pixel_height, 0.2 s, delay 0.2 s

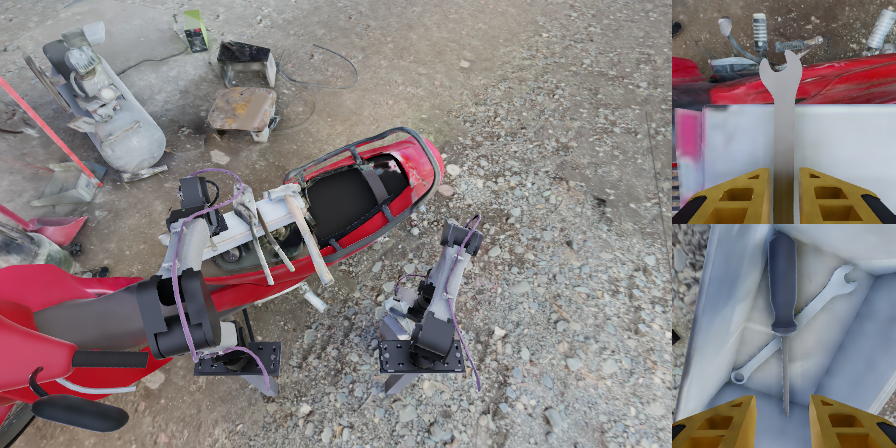R 290 1288 418, -11 99 3, 51 3 86, 23. L -350 818 500, -29 85 44, 88 6 47, 10. Camera 1544, 0 85 53, 100 0 0

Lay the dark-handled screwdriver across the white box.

R413318206494499498495 L208228710503500501490
